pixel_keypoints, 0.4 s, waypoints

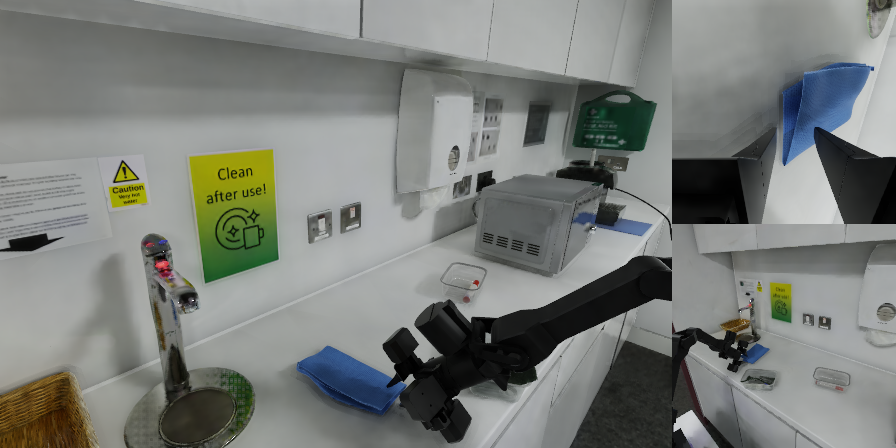R 114 307 661, -56 55 62, -57 -80 19, 35. Camera 527, 1 -95 -31

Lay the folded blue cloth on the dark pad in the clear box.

R595713529557760527541726525
